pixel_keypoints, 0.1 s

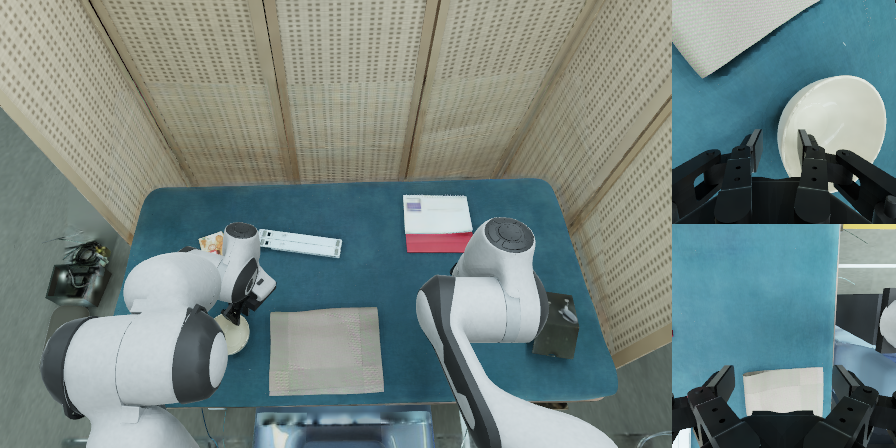R 256 185 876, 2 52 85, 0 85 -52, 85. L -265 254 1147, -16 74 66, -49 52 -70, 32. Camera 1170, -2 -50 -87

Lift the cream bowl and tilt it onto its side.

L406601508401649510411633505
